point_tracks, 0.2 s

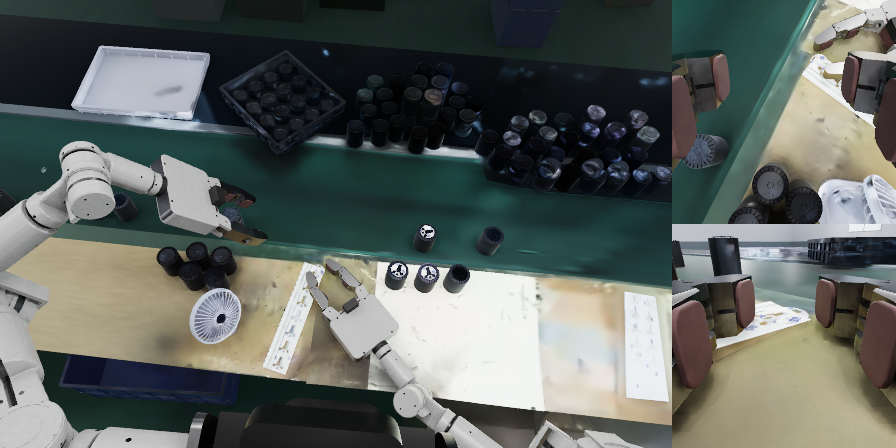R -50 137 1360, -58 -69 43, 81 -49 33, 59. L -207 -10 1162, 53 23 82, 30 85 -43, 102. Camera 1278, 1 -48 -88
0: (342.9, 300.6, 1.308)
1: (308.0, 276.9, 1.347)
2: (329.8, 263.2, 1.373)
10: (219.3, 207.8, 1.064)
11: (259.8, 240.8, 1.136)
12: (249.0, 200.2, 1.189)

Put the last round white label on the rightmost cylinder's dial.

0: (342.8, 300.9, 1.310)
1: (308.2, 277.2, 1.350)
2: (329.6, 263.8, 1.375)
10: (219.3, 207.8, 1.064)
11: (259.7, 240.7, 1.136)
12: (249.1, 200.4, 1.188)
